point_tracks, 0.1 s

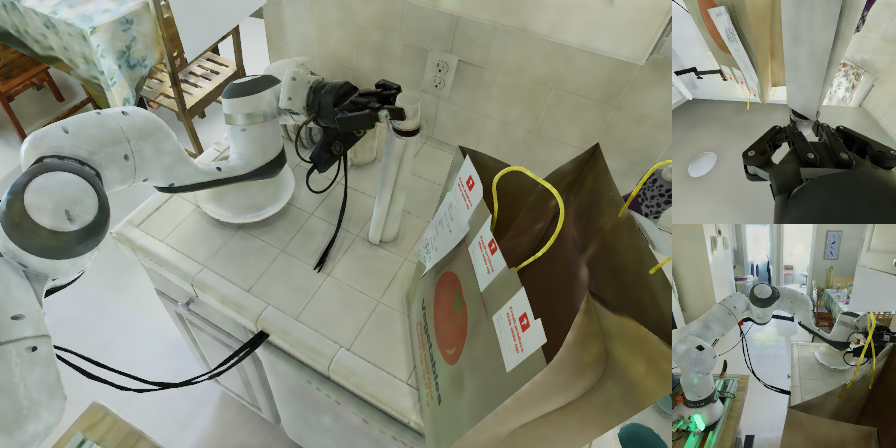R 105 -179 709, 74 21 -64, 61 -62 50, 32. Camera 762, 0 -62 -78
0: (345.8, 104.4, 0.786)
1: (395.4, 116.0, 0.696)
2: (413.5, 99.1, 0.722)

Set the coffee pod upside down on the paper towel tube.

0: (345.5, 107.5, 0.788)
1: (400.7, 114.4, 0.706)
2: (407.6, 107.9, 0.716)
